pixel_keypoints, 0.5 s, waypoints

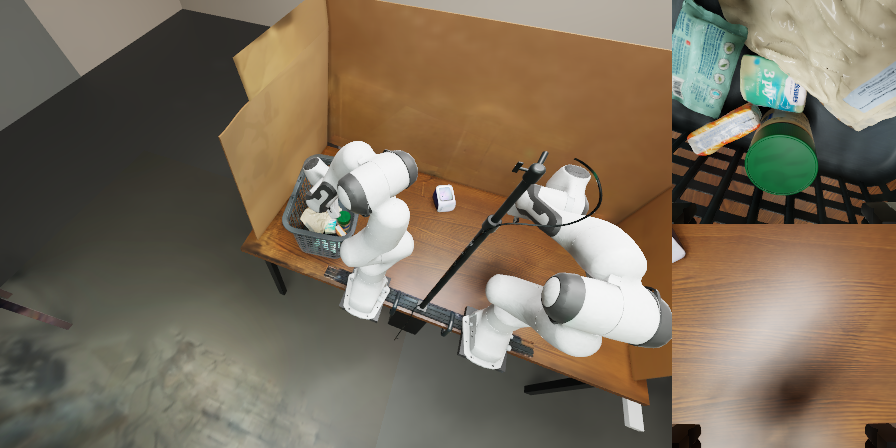R 729 -2 1139, 3 55 83, 93 28 -22, 78. L 6 -81 1372, 36 53 77, -7 -81 59, 78. Camera 1300, 0 -54 -84

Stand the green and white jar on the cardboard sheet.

L496464539504473536506498539
